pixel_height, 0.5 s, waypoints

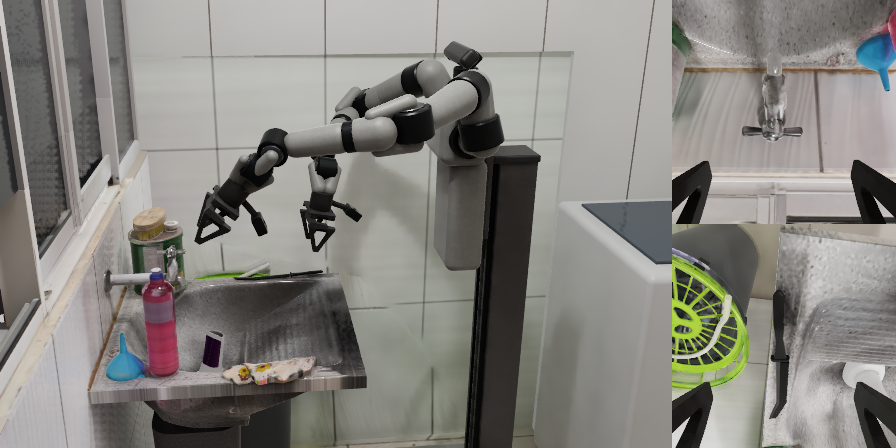R -60 708 1811, -20 98 -4, 22 0 -97, 89. L -290 573 1525, -65 76 -7, 12 1 -99, 89. Camera 804, 0 34 94, 100 0 0

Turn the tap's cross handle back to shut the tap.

R313241096500500500501 L205230233499497498501
